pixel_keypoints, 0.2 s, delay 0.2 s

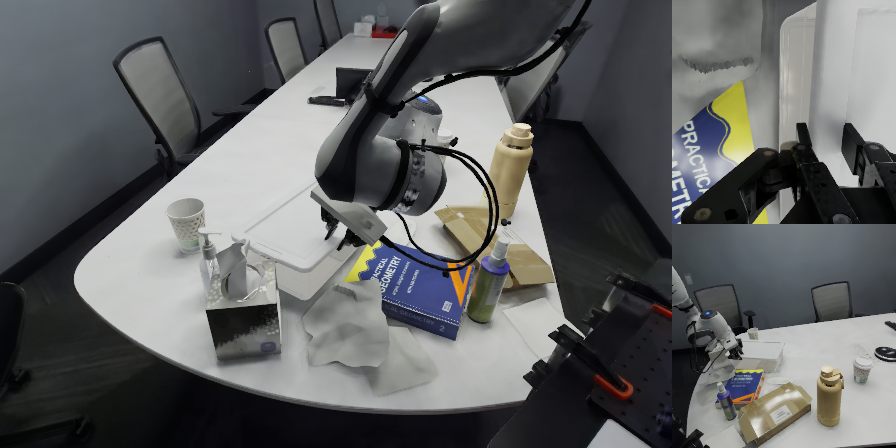R 0 33 803, -36 61 70, -77 -62 16, 29. Camera 606, 2 -82 -57

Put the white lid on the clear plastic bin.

R525467494505530496498521491
